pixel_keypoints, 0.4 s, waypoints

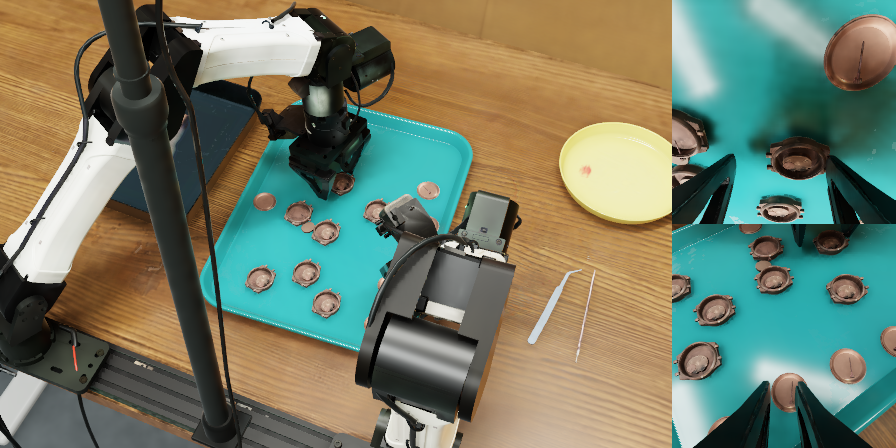R 73 60 1127, -45 -2 89, 79 -48 38, 14. L -2 -64 1252, 9 67 74, 57 -64 52, 58. Camera 999, 0 -59 -81

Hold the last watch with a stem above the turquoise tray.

R603567501533562494555537497 L460357470491426473452481473
